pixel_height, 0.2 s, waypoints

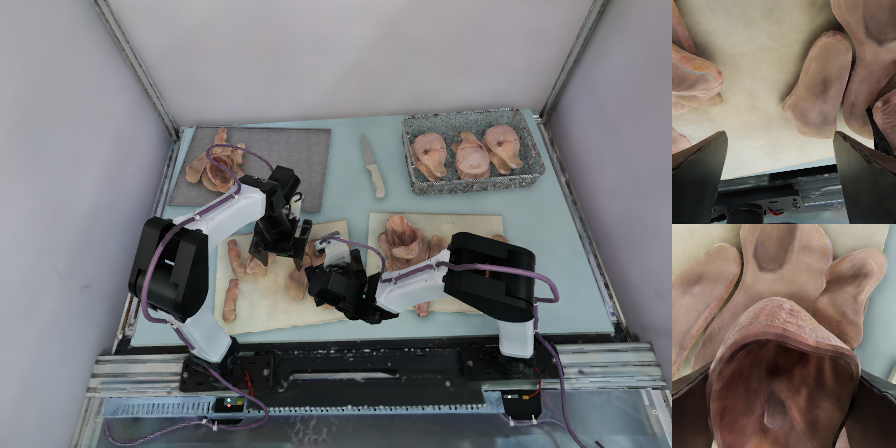R -62 904 408, -33 57 75, 92 2 38, 76. L -179 864 436, 5 100 4, 98 -4 -21, 76. Camera 931, -5 85 53, 100 6 0

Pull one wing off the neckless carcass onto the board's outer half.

R343282010498502487478 L295268049493511497499
